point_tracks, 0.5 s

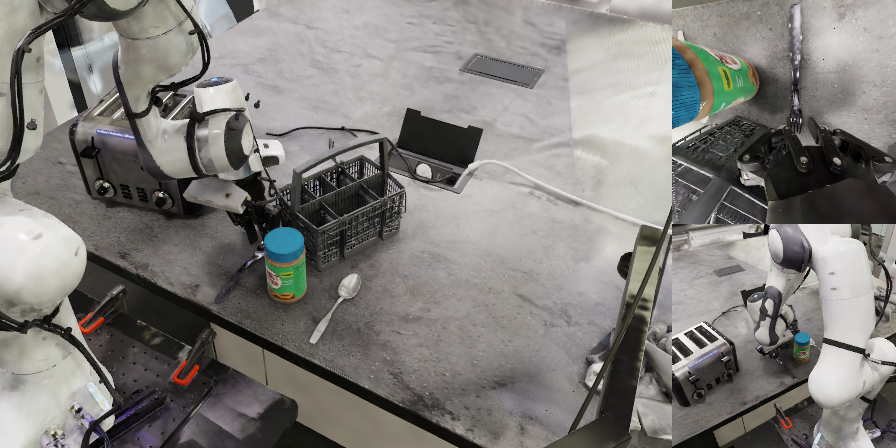R -153 32 1250, 16 80 57, -84 -20 51, 36. Camera 870, 0 -75 -66
0: (246.3, 190.3, 1.182)
1: (271.3, 242.5, 1.236)
2: (250.0, 236.8, 1.265)

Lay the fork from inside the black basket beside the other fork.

0: (227.4, 118.8, 1.105)
1: (258.8, 176.0, 1.164)
2: (226.5, 176.4, 1.181)
